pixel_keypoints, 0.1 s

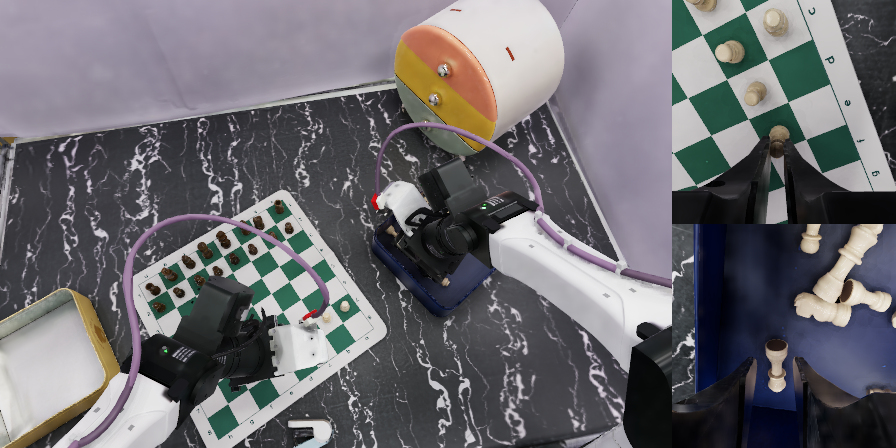R 156 65 747, -27 19 94, 60 -73 32, 28. L -100 206 680, 52 22 82, 18 92 -36, 10. Camera 754, 0 -40 -92

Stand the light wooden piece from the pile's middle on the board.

R629541499582571498597539499 L378700504437706505436686500
